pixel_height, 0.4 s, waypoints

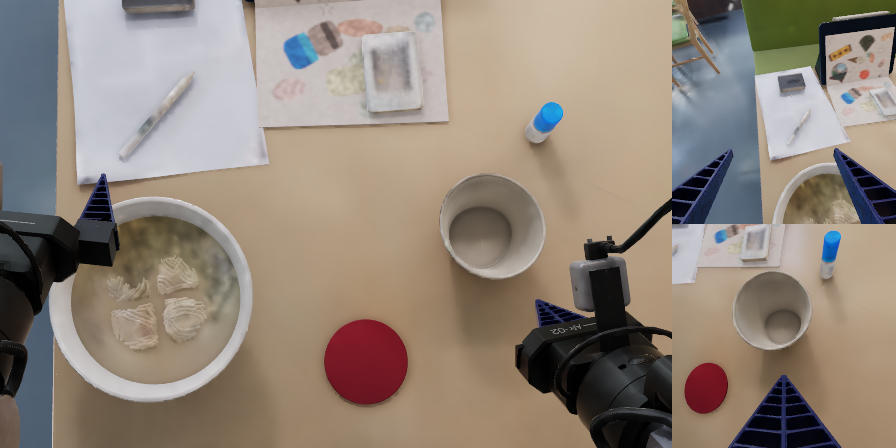R 203 908 71, -25 79 56, 97 16 20, 0. L -262 799 179, 8 59 81, 99 0 -11, 103. Camera 1031, 0 99 17, 100 0 0

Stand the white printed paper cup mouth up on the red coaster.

R569225146458489494536
